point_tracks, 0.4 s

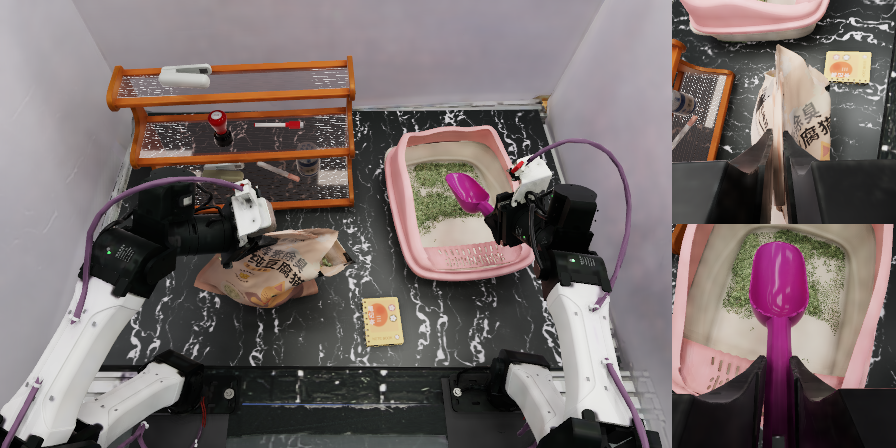R 305 -16 868, -28 -46 84, 94 -30 15, 20. L -106 22 741, 84 -5 54, 24 93 -28, 7. Camera 934, -1 -51 -86
0: (536.7, 247.5, 0.767)
1: (486.2, 218.9, 0.865)
2: (505.0, 212.5, 0.871)
10: (197.1, 242.9, 0.676)
11: (272.6, 245.1, 0.737)
12: (269.4, 229.8, 0.744)

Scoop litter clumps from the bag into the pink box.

0: (535.5, 250.8, 0.774)
1: (489.7, 221.3, 0.874)
2: (498.8, 218.2, 0.877)
10: (198.9, 242.4, 0.678)
11: (274.1, 242.9, 0.738)
12: (271.8, 231.4, 0.744)
